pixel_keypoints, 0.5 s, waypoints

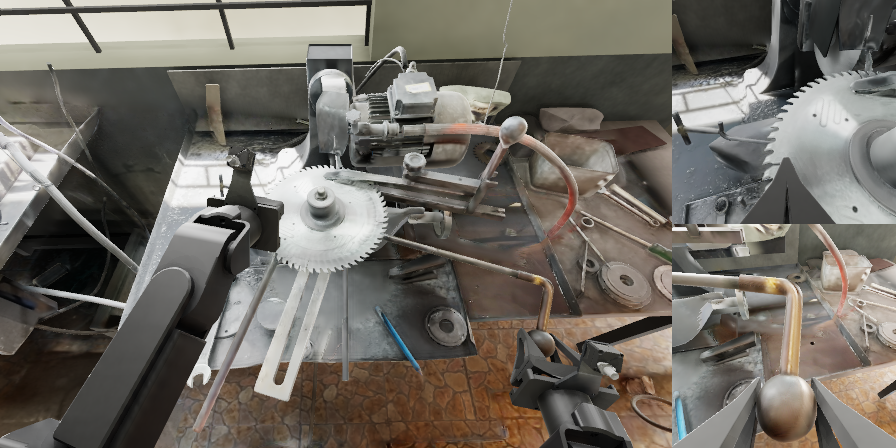R 298 172 462, 17 -54 82, 98 15 -11, 39. L -111 -31 506, 19 -36 91, 98 17 -14, 0. Camera 691, -2 -55 -83

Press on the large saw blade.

R725814534683688531697692540 L399520524439483523428480523
